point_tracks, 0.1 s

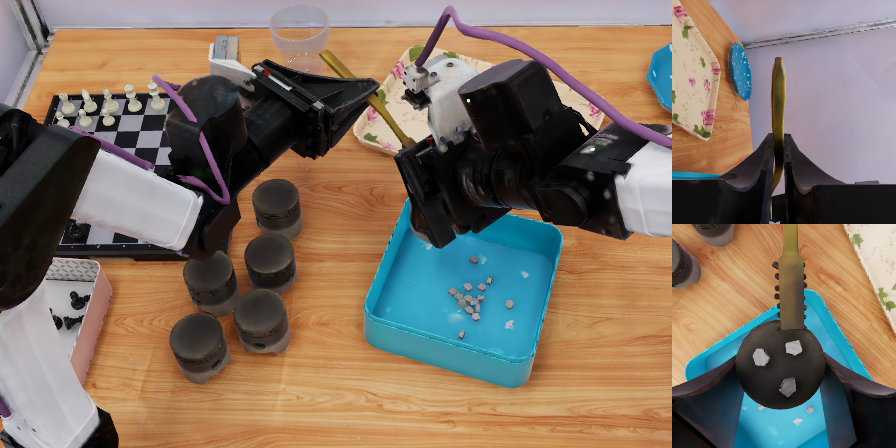R 108 -20 817, -43 -6 90, 79 -51 34, 56. L 27 -143 837, 64 -63 44, 6 -53 -85, 7. Camera 765, -5 -62 -78
0: (513.6, 210.7, 0.709)
1: (412.3, 223.5, 0.804)
2: (466.9, 187.1, 0.830)
10: (285.9, 156.1, 0.785)
11: (362.5, 80.3, 0.826)
12: (360.3, 97.4, 0.849)

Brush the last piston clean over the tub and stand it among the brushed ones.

0: (513.6, 208.5, 0.708)
1: (417.6, 217.5, 0.805)
2: (460.9, 188.7, 0.826)
10: (285.4, 156.1, 0.784)
11: (362.7, 83.0, 0.828)
12: (361.1, 95.7, 0.845)
